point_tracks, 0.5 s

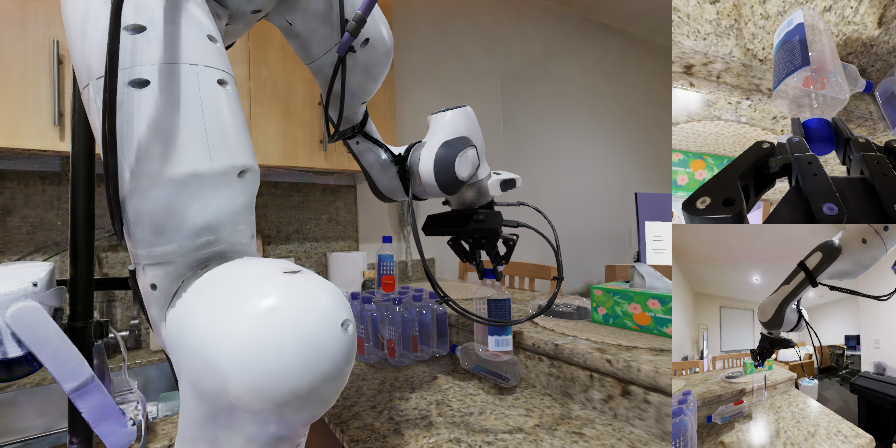R 320 103 676, 37 88 31, -70 4 71, 29. Camera 367, -3 -100 3
0: (476.4, 222.6, 0.639)
1: (502.4, 274.1, 0.659)
2: (478.1, 272.5, 0.693)

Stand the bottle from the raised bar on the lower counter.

0: (473.3, 272.4, 0.634)
1: (492.2, 320.3, 0.667)
2: (482.1, 318.7, 0.681)
